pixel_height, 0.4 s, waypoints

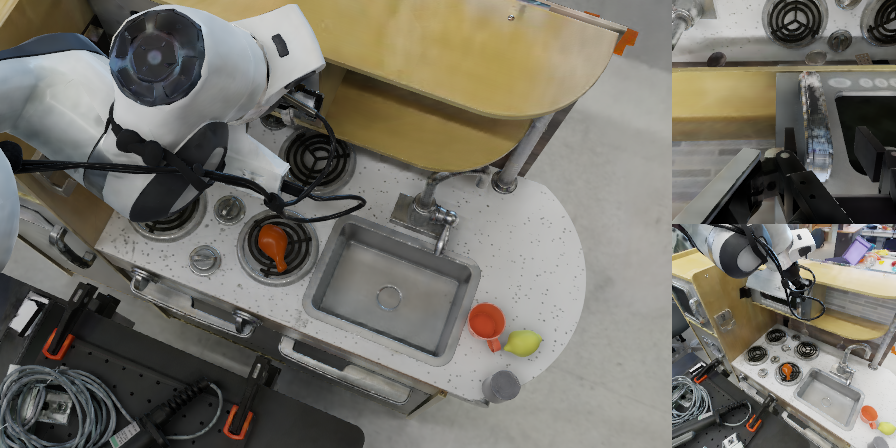R -66 716 424, 17 89 42, -93 -1 38, 48. Camera 1081, 0 94 34, 100 0 0

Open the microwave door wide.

R286091359500500500496
